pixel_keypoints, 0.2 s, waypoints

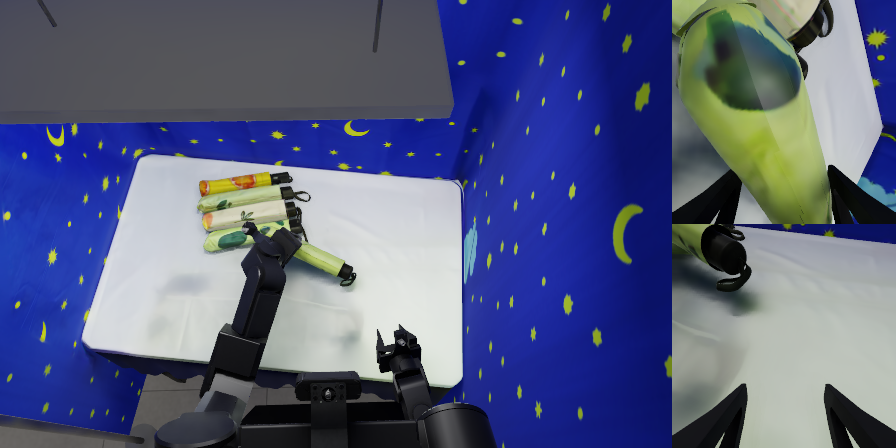R 134 270 1244, -21 -61 77, 97 -20 11, 54. L -117 58 1295, 36 -15 92, 58 -73 -35, 59. Camera 1287, 1 -44 -90

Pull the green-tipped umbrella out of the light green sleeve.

R568720500538665500569654500 L445539498476518499462539494
